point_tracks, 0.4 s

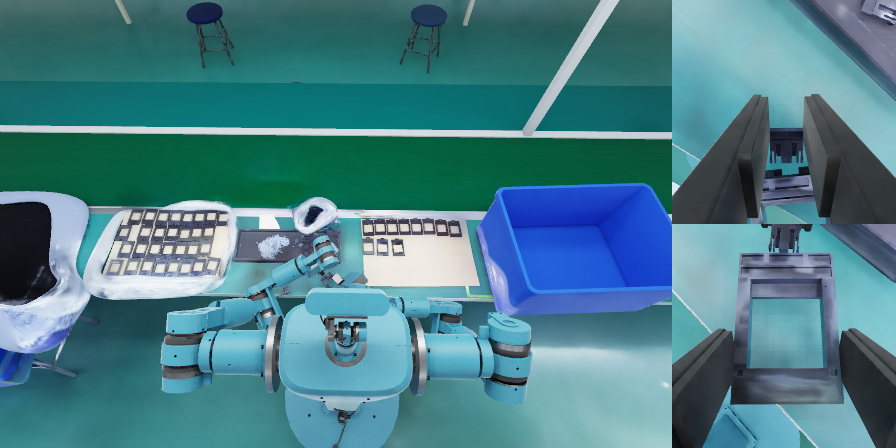R -2 246 1432, -40 6 92, 72 -60 35, 51. L -66 188 1468, -6 43 90, 79 -53 31, 17. Camera 1403, -1 -51 -86
0: (348.2, 288.1, 1.323)
1: (329.0, 290.9, 1.420)
2: (341.8, 279.3, 1.445)
10: (320.5, 259.6, 1.360)
11: (323.5, 267.0, 1.474)
12: (316.4, 272.1, 1.463)

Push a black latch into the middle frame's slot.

0: (348.2, 288.1, 1.322)
1: (330.0, 290.0, 1.422)
2: (340.8, 280.1, 1.443)
10: (322.1, 261.0, 1.357)
11: (323.3, 269.0, 1.469)
12: (319.0, 272.1, 1.462)
